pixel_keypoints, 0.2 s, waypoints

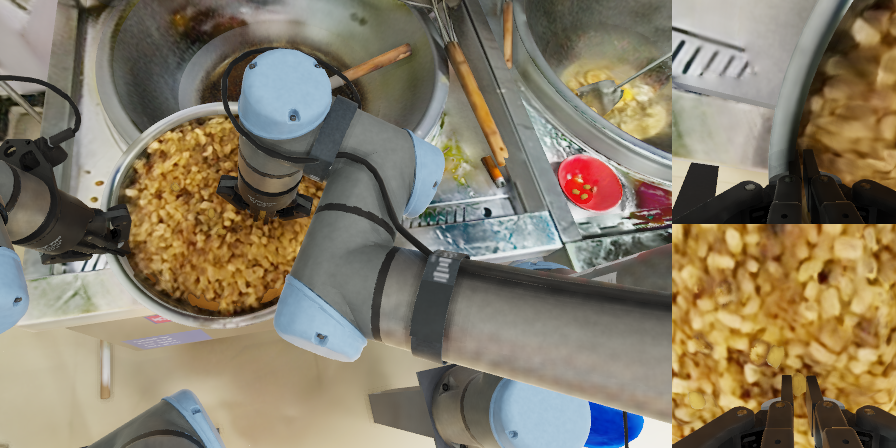R -113 -15 619, -23 31 92, 96 24 16, 11. L -322 35 600, 11 29 95, 89 -46 4, 4. Camera 755, 10 -40 -91

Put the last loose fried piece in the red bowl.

R432425456417473465435479464 L224499501292530500281540500
